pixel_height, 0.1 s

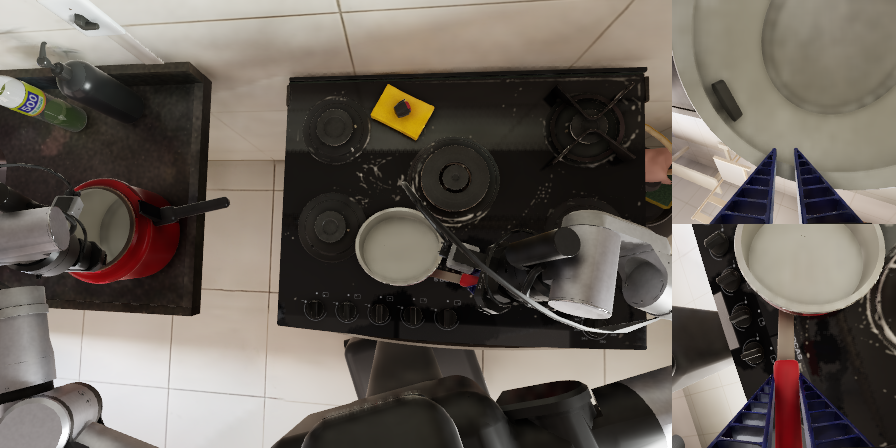R 139 800 -55, -38 91 -14, 32 27 91, 25. L -630 747 -25, -34 93 -12, 94 34 -3, 20. Camera 896, -15 99 7, 99 15 0

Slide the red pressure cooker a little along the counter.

R471280101497501499475 L087265149499500500499
